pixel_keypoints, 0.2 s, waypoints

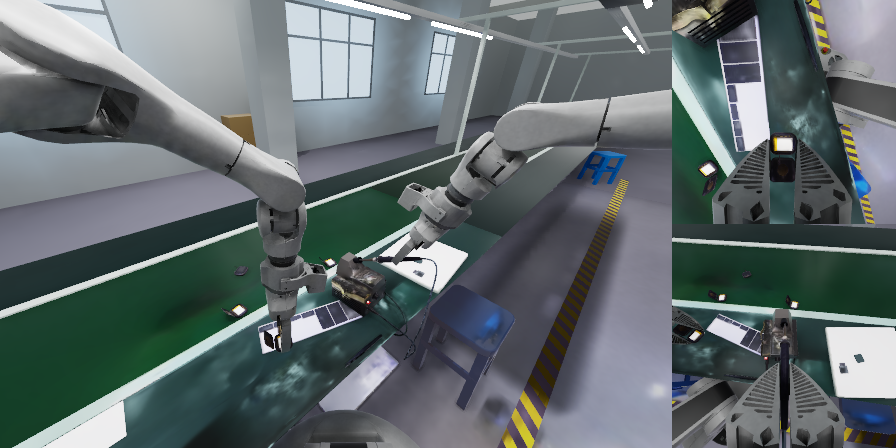R 171 96 677, -32 63 70, 67 -37 64, 14. L -131 283 610, -10 89 46, 34 46 -82, 46. Base. Camera 634, 0 -87 -50

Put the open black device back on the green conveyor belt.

R586512500560555504564549496 L443614506445683511442654500 B500500500
